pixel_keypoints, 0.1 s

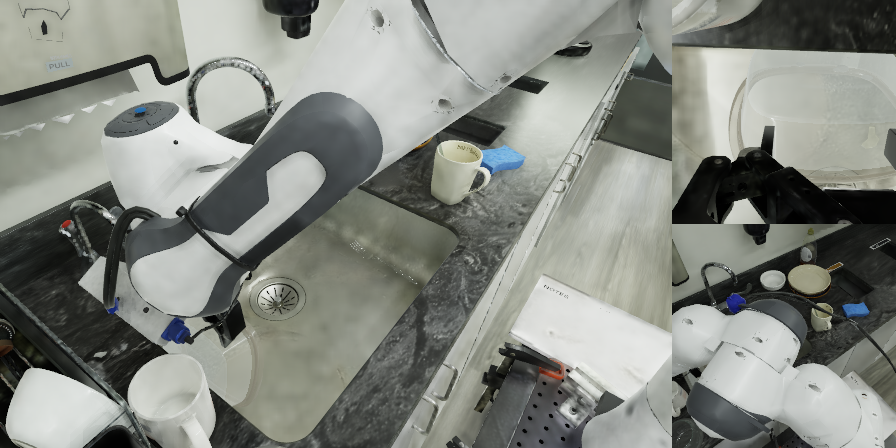R -188 150 628, -2 73 68, -82 -41 41, 79. Camera 542, 5 -77 -64

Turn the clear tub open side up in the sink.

R346591486390699483341644489
